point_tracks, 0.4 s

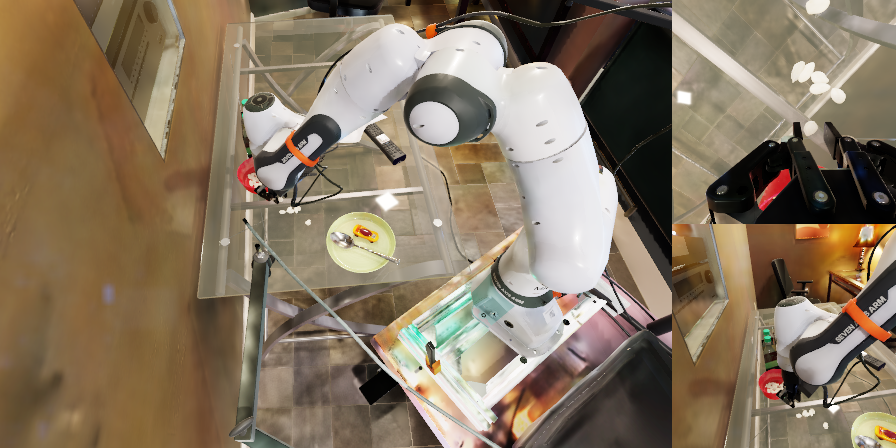R -164 -80 1084, 0 52 85, -68 62 -38, 29. Camera 898, 0 -53 -85
0: (274.0, 169.7, 0.982)
1: (285.8, 191.6, 1.093)
2: (273.4, 201.5, 1.074)

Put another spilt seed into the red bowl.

0: (274.5, 172.0, 0.990)
1: (286.2, 193.6, 1.101)
2: (274.0, 203.4, 1.083)
